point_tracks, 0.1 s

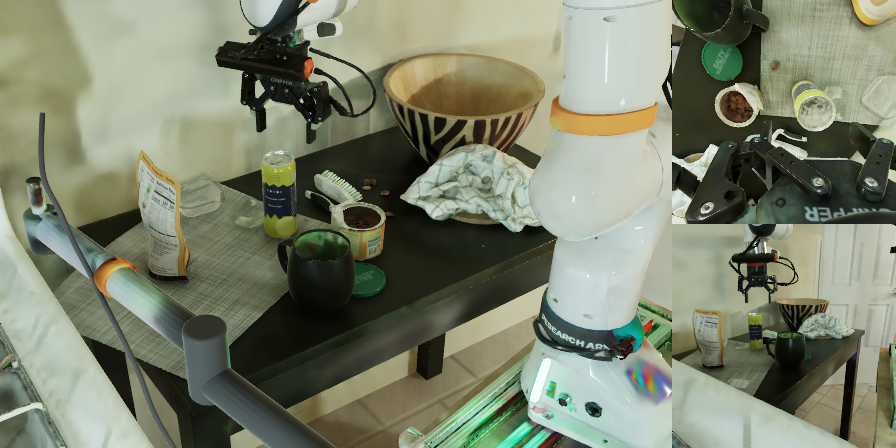R -81 -142 1447, 0 85 52, -89 -24 38, 88. Camera 855, 0 -84 -54
0: (284.2, 67.2, 1.384)
1: (315.7, 143.5, 1.426)
2: (257.6, 130.2, 1.467)

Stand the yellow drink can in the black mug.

0: (276.0, 68.8, 1.389)
1: (307.9, 143.9, 1.435)
2: (249.5, 130.9, 1.473)
